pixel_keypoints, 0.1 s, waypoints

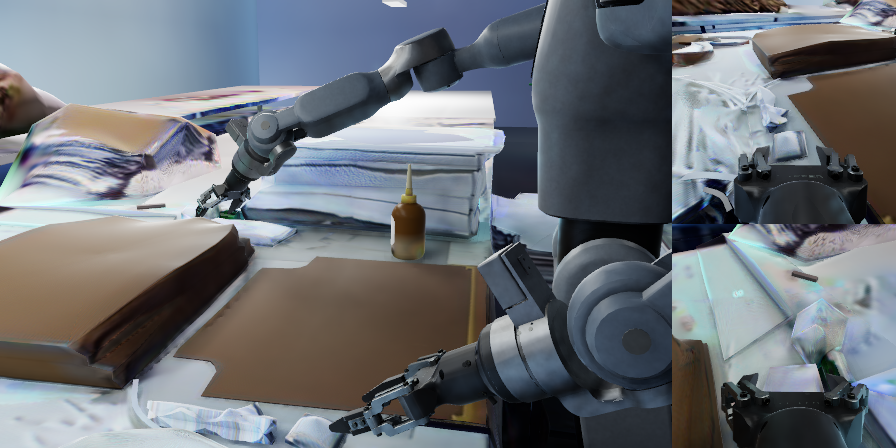R -286 -17 1508, -52 57 63, 66 -19 72, 92. L 18 193 668, -71 40 58, 54 -22 81, 65. Camera 398, -1 -97 -25

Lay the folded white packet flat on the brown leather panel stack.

R399454508359506509394493505 L621702492546725496502780490
